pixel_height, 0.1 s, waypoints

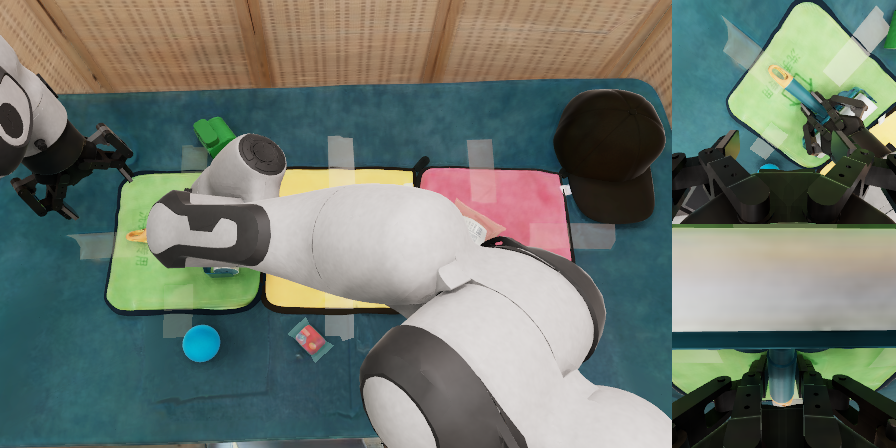R -290 815 322, -57 82 -2, 3 0 -100, 23. L -353 622 305, 7 99 -8, 75 0 66, 85. Camera 841, -1 92 38, 100 1 0

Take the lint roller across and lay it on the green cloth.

R186232025500500500541 L100195219499500500457
